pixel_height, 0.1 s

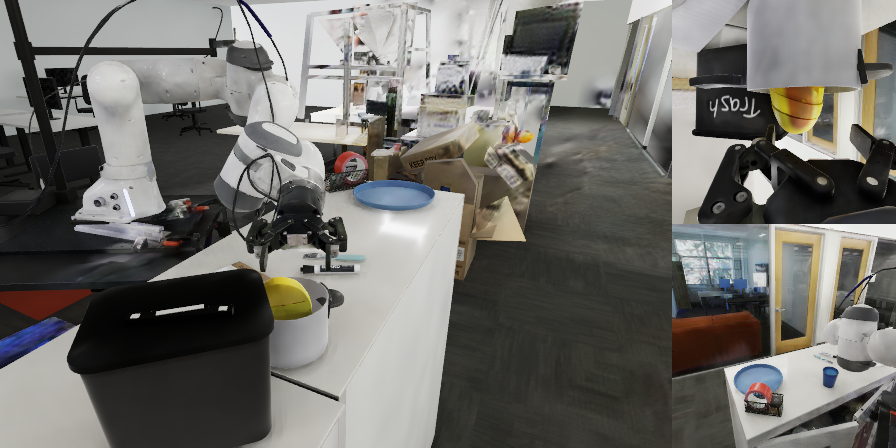R -58 279 509, 2 25 -97, 100 -1 2, 84. Camera 409, 0 38 92, 100 0 0

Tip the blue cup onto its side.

R288242145502500502499
